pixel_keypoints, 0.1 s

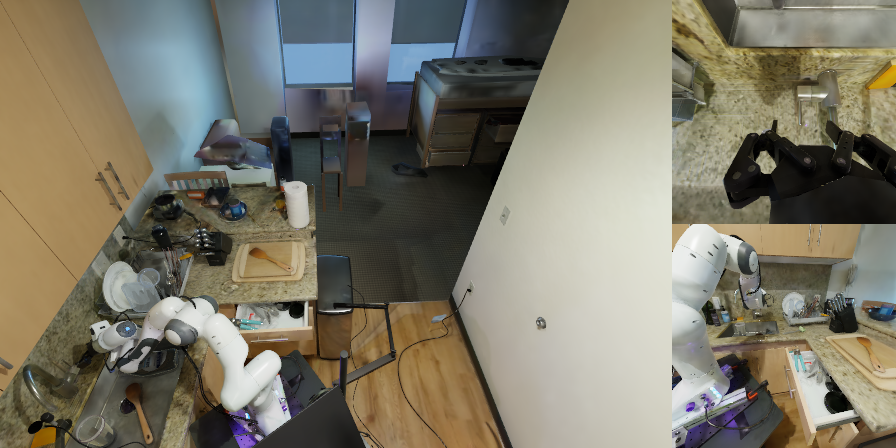R -1128 582 1423, -81 45 36, 5 67 -74, 84. Camera 1547, 0 -75 -67

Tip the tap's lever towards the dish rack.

R259679514248672510233710503
